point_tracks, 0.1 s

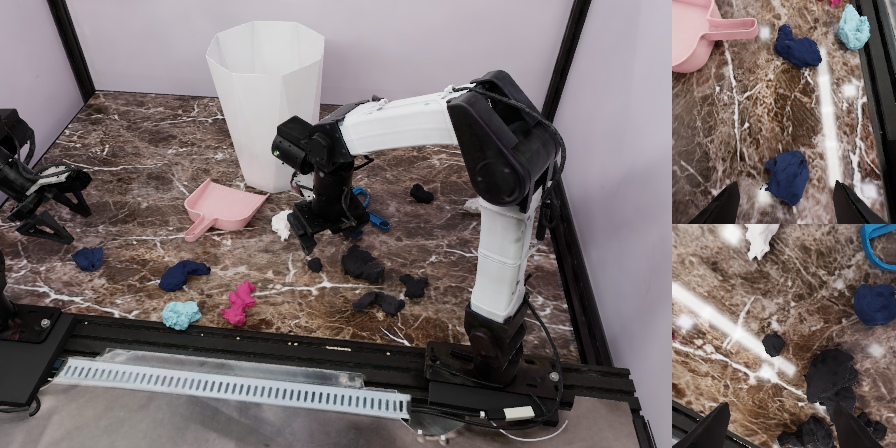R -17 29 958, -8 62 78, 86 -35 36, 74. L -455 1 981, 61 63 48, -13 68 -72, 64. Camera 767, 0 -72 -69
0: (331.2, 194.7, 0.864)
1: (301.9, 251.1, 0.941)
2: (349.8, 231.2, 0.975)
10: (14.5, 178.8, 0.923)
11: (63.7, 241.6, 0.950)
12: (86.2, 208.8, 1.011)

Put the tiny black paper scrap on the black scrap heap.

0: (324.5, 198.1, 0.866)
1: (295.2, 254.2, 0.942)
2: (342.2, 232.7, 0.979)
10: (14.4, 178.8, 0.923)
11: (63.7, 241.6, 0.950)
12: (86.1, 209.0, 1.011)
